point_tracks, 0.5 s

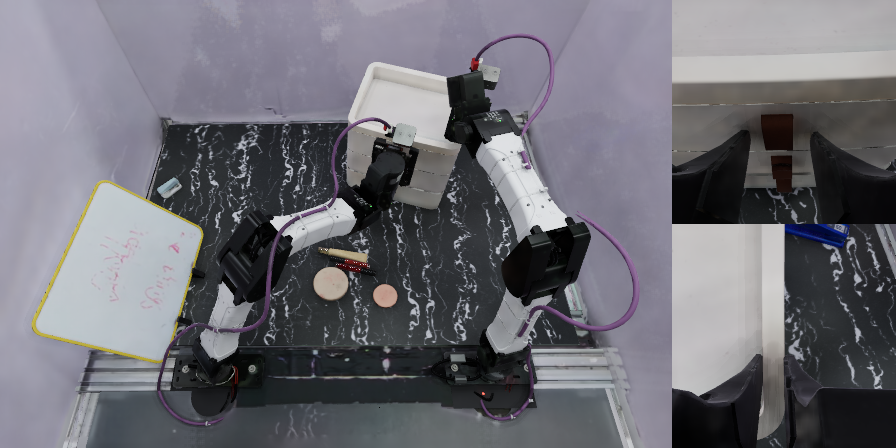R 290 -213 942, 29 -35 89, 94 28 -20, 15. L 147 -164 988, 34 -73 60, 94 30 -16, 47. Camera 975, -1 -50 -87
0: (461.5, 139.9, 0.835)
1: (454.9, 129.2, 0.945)
2: (470.1, 132.7, 0.938)
10: (383.9, 189.8, 0.916)
11: (410.6, 159.8, 0.982)
12: (383.8, 152.2, 0.993)

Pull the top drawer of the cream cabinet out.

0: (461.6, 139.8, 0.835)
1: (458.2, 129.7, 0.944)
2: (466.9, 131.7, 0.940)
10: (383.9, 189.7, 0.916)
11: (402.1, 157.2, 0.986)
12: (392.1, 154.4, 0.990)
